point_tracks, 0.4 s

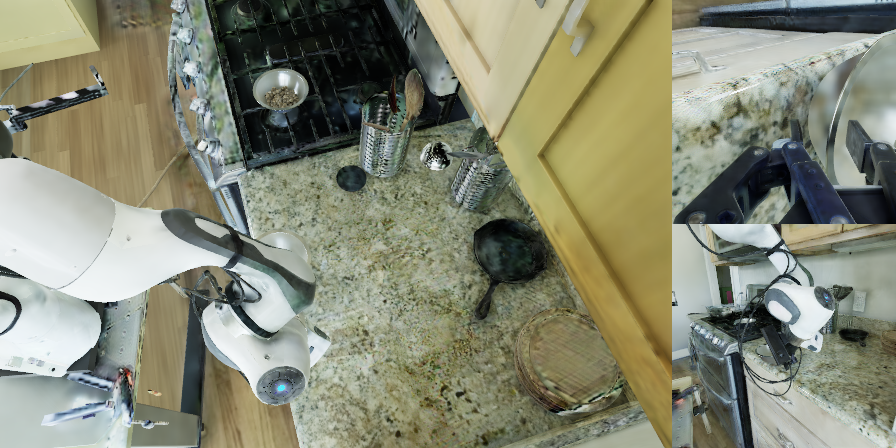R -115 132 946, -12 -26 96, -13 -95 -28, 37. Camera 945, 1 -44 -90
0: (282.0, 312.0, 0.831)
1: (283.7, 298.7, 0.954)
2: (279.4, 273.9, 0.938)

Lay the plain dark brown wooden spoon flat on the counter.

0: (282.3, 314.7, 0.813)
1: (284.4, 302.5, 0.937)
2: (279.4, 273.6, 0.919)
